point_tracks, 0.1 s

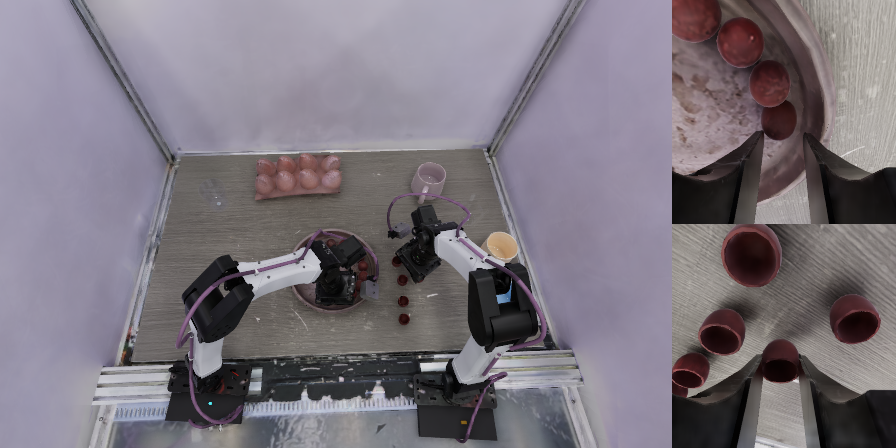R 237 147 1032, -12 38 92, 79 -52 32, 30. L -18 202 994, 22 54 81, -11 84 -53, 34. Camera 1002, 0 -50 -86
0: (433.7, 263.2, 0.922)
1: (412.2, 280.0, 1.024)
2: (424.6, 270.2, 1.040)
10: (317.9, 279.0, 0.897)
11: (328.2, 306.3, 0.980)
12: (330.5, 287.8, 1.008)

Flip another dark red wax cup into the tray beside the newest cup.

0: (437.6, 261.6, 0.884)
1: (410.3, 274.0, 0.988)
2: (420.9, 264.9, 1.003)
10: (312.8, 267.8, 0.876)
11: (330.0, 299.1, 0.947)
12: (330.6, 281.4, 0.980)
